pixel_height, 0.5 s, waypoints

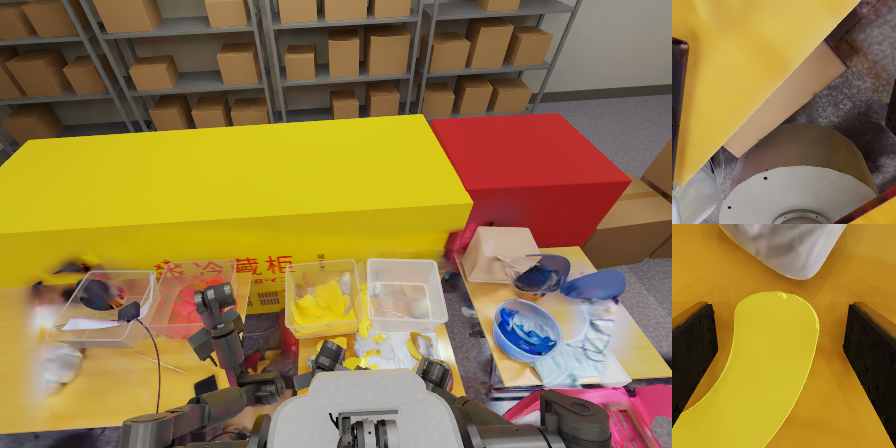R -100 1254 448, -10 94 32, 95 -1 31, 55. L -413 1133 489, 0 100 -6, 71 4 71, 94. Camera 1266, -2 71 70, 100 3 0

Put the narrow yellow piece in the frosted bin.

R318376009500500501488 L227353132500500500500
